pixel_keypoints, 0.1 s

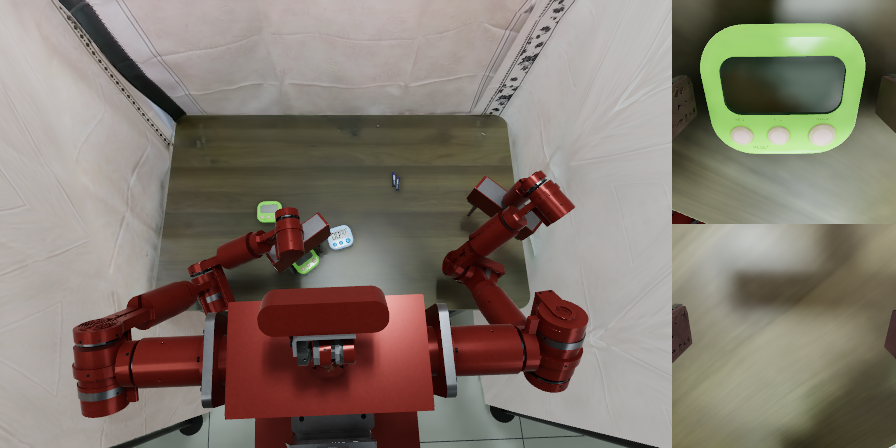R 395 1 1162, 2 28 96, 75 63 -20, 94. L -83 97 1211, 7 38 92, 79 -59 18, 89. Camera 1202, -1 -30 -95

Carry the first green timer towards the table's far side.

R665479500 L464532502485537501455571502
